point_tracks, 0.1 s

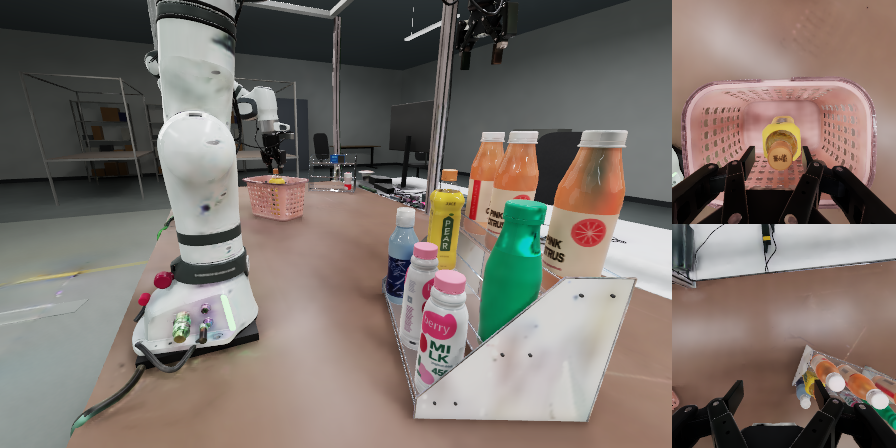R 325 -355 666, 5 93 37, 33 34 -88, 87. L -278 -241 1352, 6 93 36, 81 17 -56, 62. Camera 377, 0 -96 -29
0: (486.8, 3.5, 0.622)
1: (462.7, 70.3, 0.714)
2: (499.0, 64.0, 0.619)
10: (272.0, 144.8, 1.309)
11: (281.9, 172.3, 1.330)
12: (269.4, 171.1, 1.375)

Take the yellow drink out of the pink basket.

10: (272.3, 146.7, 1.311)
11: (282.3, 174.0, 1.332)
12: (269.8, 172.8, 1.378)
